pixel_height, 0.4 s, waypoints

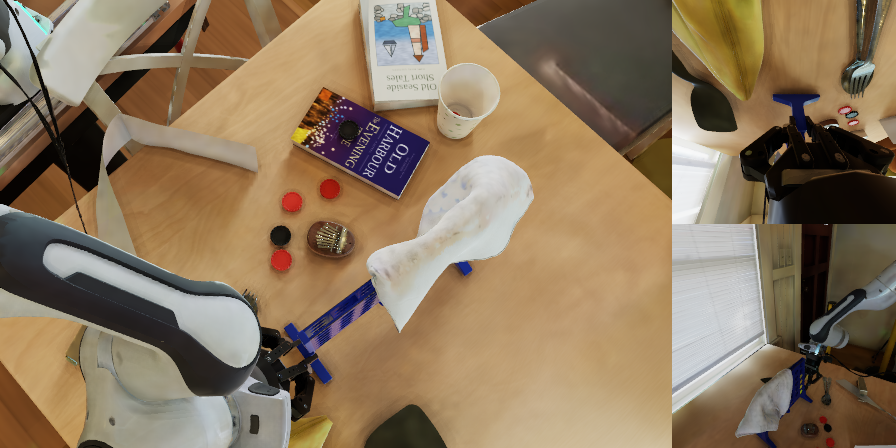R -45 869 50, 45 82 35, -61 0 80, 23. Camera 941, 0 97 26, 100 0 0

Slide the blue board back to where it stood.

R297352071500496501477
